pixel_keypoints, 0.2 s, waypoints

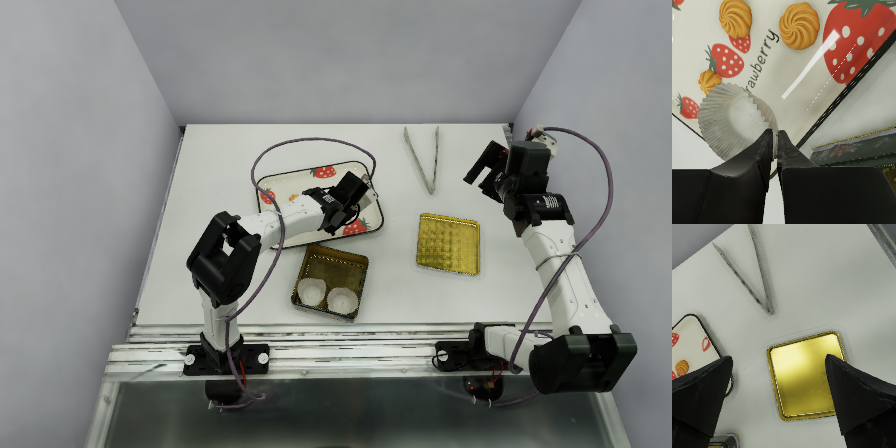R 353 -102 859, 17 -43 89, 87 48 6, 83. L -28 -11 1007, 2 -5 100, 62 78 2, 2. Camera 952, 0 -50 -86

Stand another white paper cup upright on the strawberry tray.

R662463500632419500669451500 L488501534493502529491497530
